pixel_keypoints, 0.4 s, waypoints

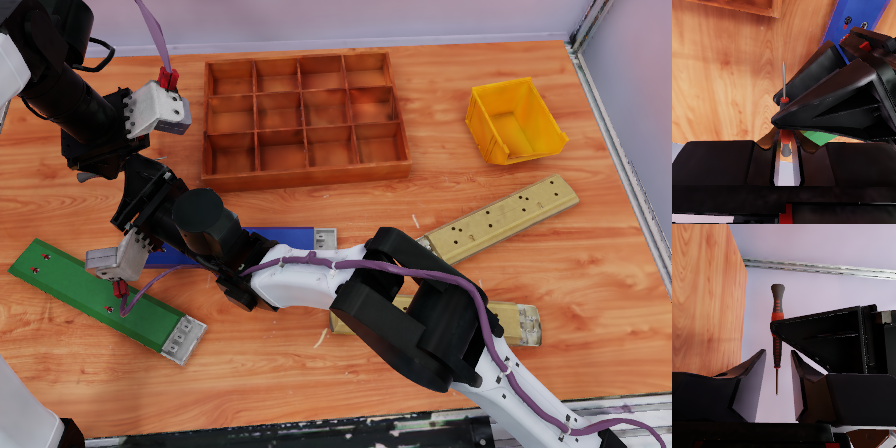R -282 -79 666, -85 -47 22, -2 -39 -92, 31. L -306 -79 660, 18 35 92, 26 89 -39, 13. Camera 697, 2 -46 -89

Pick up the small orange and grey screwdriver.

R367474501308428504292398499 L217344498281424503280405495
